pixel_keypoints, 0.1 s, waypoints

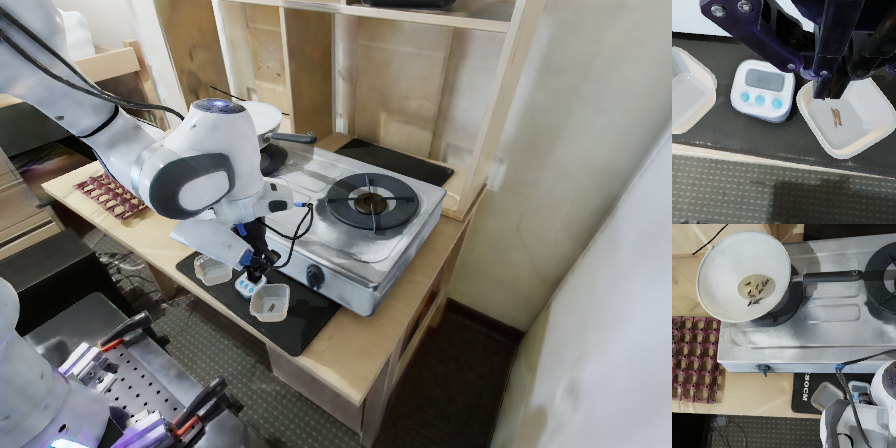R -163 103 678, -2 76 65, 87 33 -36, 7. Camera 624, -1 -76 -65

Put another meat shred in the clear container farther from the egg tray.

R422538511427599509436604513
